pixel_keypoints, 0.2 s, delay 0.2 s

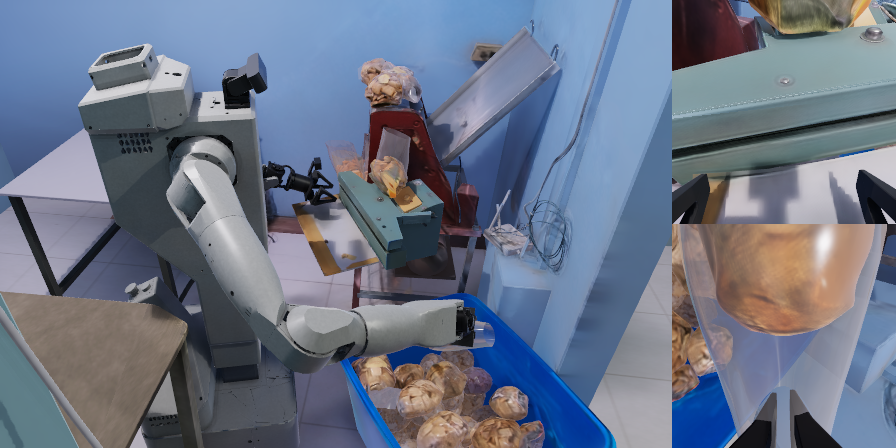R 357 297 1389, 30 32 90, 14 -95 29, 8. L -15 -110 1721, 92 25 31, 12 58 -81, 89. Camera 952, 0 -83 -56

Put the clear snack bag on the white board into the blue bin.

R622689552626697550625687548
